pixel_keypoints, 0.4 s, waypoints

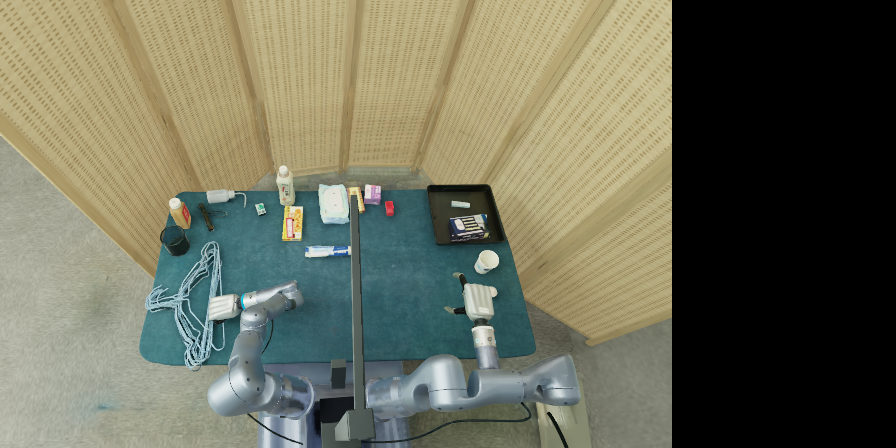R 379 224 1254, -61 -10 78, 28 -96 9, 94, tips -15 71 149, -13 156 149, -25 78 87, -35 84 69, -49 88 54. L -412 308 1411, -31 30 90, -94 3 -34, 2, tips -13 89 119, 0 99 153, 12 71 98, 28 78 86, 43 81 74. Camera 1413, 2 -49 -87

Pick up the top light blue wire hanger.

L387616476383622479386622477t500501496i500501500
